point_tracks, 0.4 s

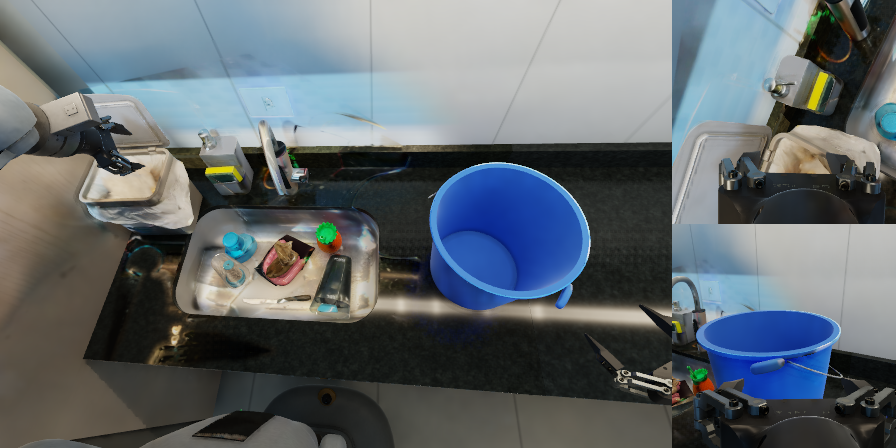R 438 151 526, -36 -64 68, 91 -40 11, 103. L -435 -160 721, 5 -9 99, 36 93 6, 73. Camera 842, -10 -45 -89
0: (695.3, 393.7, 0.444)
1: (579.8, 336.3, 0.520)
2: (643.5, 302.5, 0.533)
10: (92.6, 141.5, 0.601)
11: (144.2, 170.4, 0.723)
12: (127.3, 130.0, 0.718)

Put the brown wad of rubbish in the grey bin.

10: (119.3, 168.8, 0.617)
11: (167.3, 194.7, 0.736)
12: (149.4, 156.3, 0.736)
